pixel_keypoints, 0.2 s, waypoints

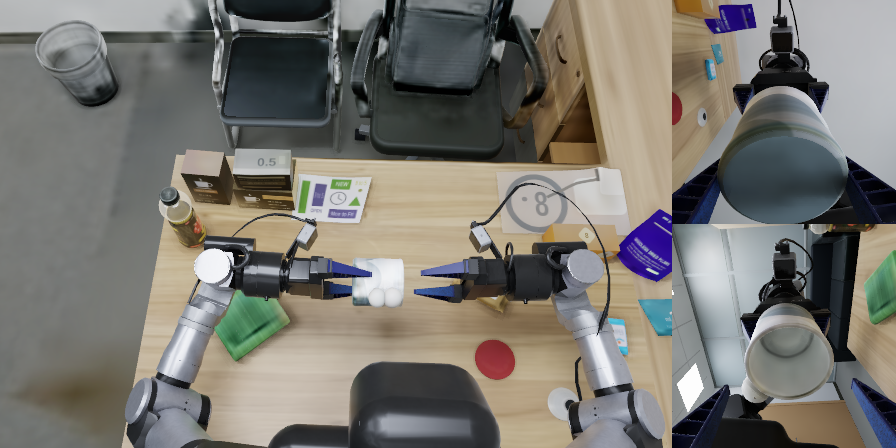R 162 109 1050, -100 -3 2, 1 43 90, 103. L 56 110 1051, 100 2 -2, -1 -43 -90, 92. Camera 1301, -1 -43 -90

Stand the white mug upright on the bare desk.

R638590500578570496570604501 L466584500530577519528595483
